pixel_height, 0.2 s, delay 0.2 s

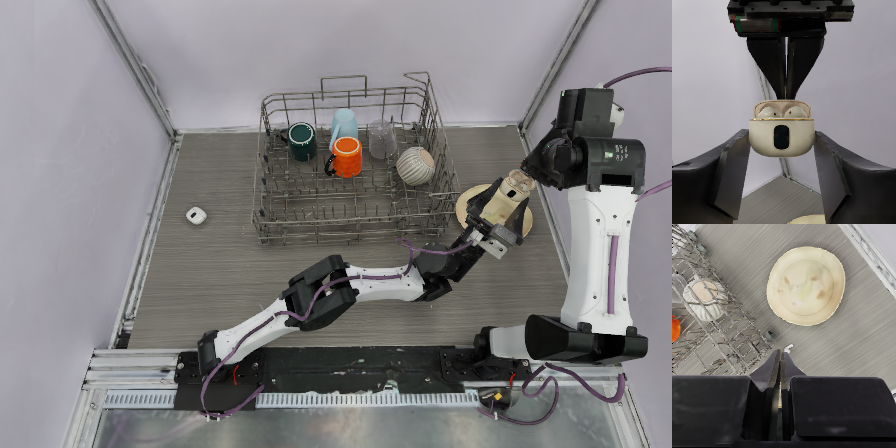R 362 587 465, 29 70 65, 78 23 -59, 2. L 323 623 433, 58 -63 52, 78 23 -58, 54. Camera 941, -2 86 51, 100 3 0

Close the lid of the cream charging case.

R533175364499499501499 L511194319500500500489
